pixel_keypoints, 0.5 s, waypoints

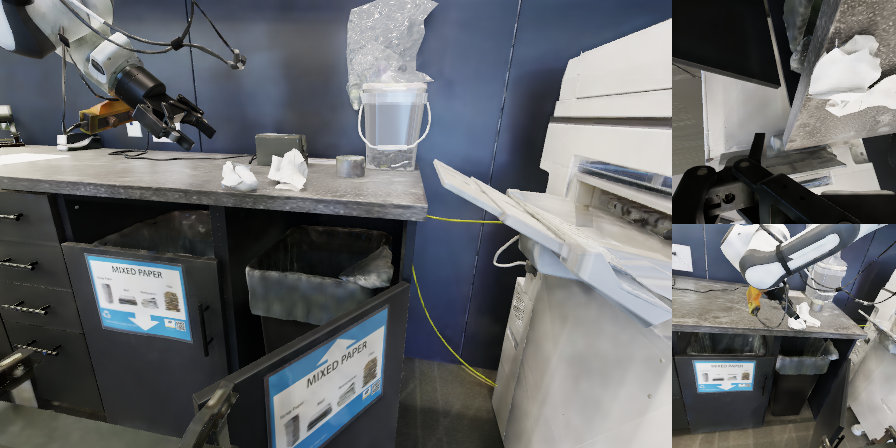R -263 -164 656, 74 63 24, 12 -47 87, 88. Camera 162, 2 -95 -31

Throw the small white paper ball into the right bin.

R330325578359397568387380552
